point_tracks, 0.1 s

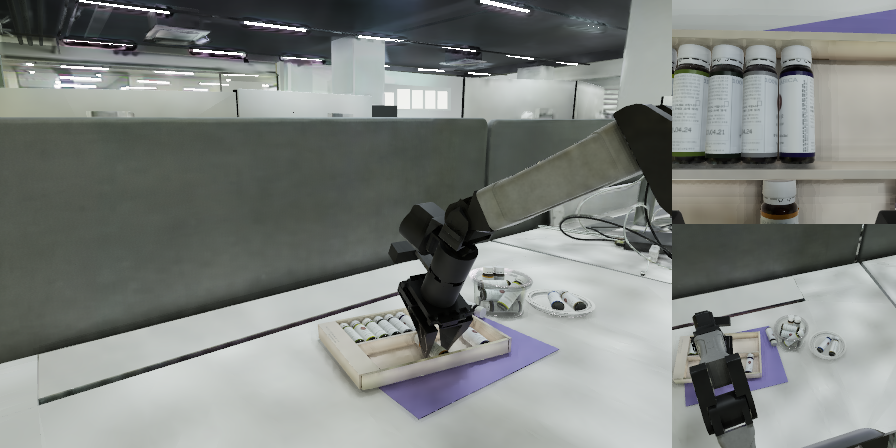R 167 208 707, -14 77 63, 93 -12 35, 35. Camera 377, -1 -98 -22
0: (459.4, 302.2, 0.631)
1: (421.9, 353.0, 0.697)
2: (449.9, 345.6, 0.716)

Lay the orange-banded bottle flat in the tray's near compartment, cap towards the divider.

0: (458.5, 285.0, 0.628)
1: (418.2, 334.1, 0.697)
2: (446.1, 327.8, 0.717)
